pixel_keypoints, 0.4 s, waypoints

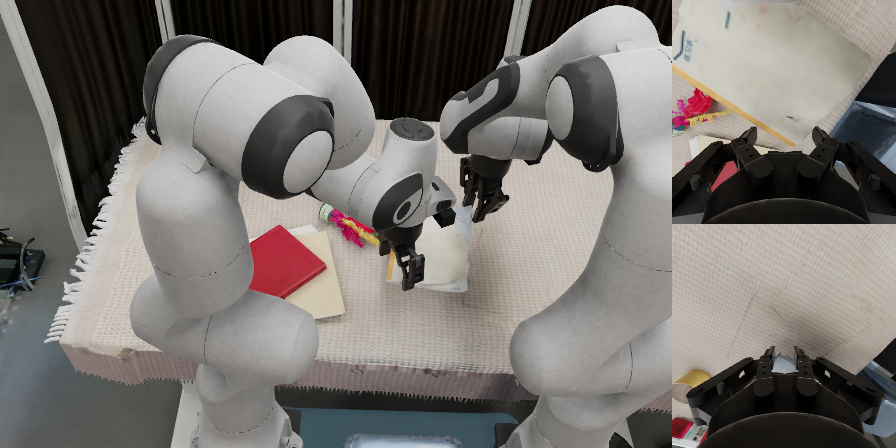R 273 -31 1372, -12 72 68, 42 66 -62, 30. L 111 83 1286, -1 69 72, 41 66 -63, 85. Camera 1098, 0 -68 -73

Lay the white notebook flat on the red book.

R623406499602463501613491496 L529478505538575506519514507
